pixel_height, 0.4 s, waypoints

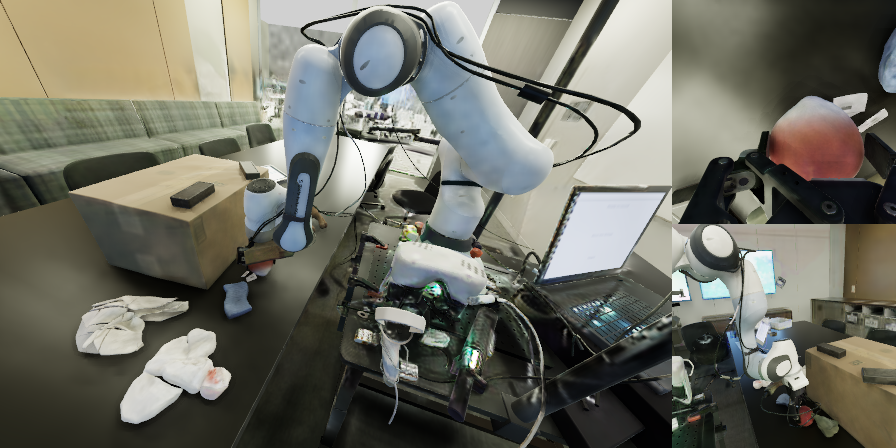R -187 563 561, -9 98 17, -89 -1 -45, 87. Camera 595, 8 53 85, 99 -15 0

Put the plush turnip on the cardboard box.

R261265034500500500501
